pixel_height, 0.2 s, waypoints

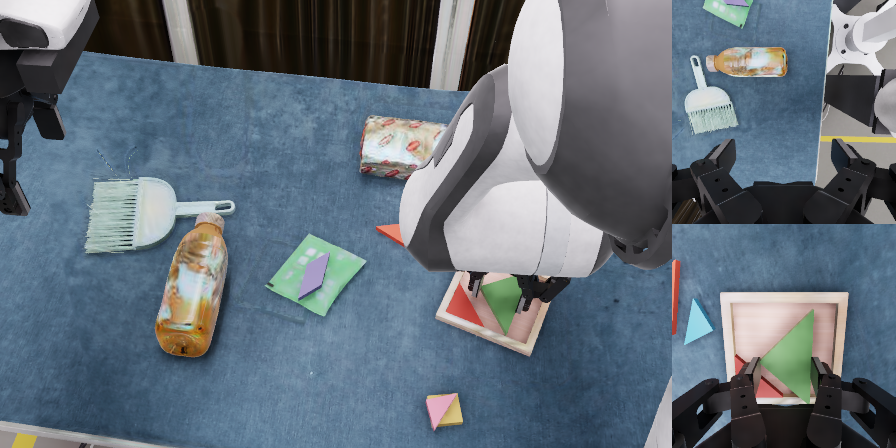R 193 787 496, 1 100 0, 90 0 -43, 44. L -264 524 458, 2 100 -4, -11 -4 -99, 85. Camera 820, 0 80 60, 100 0 0

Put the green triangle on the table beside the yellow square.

R474301059499489501460
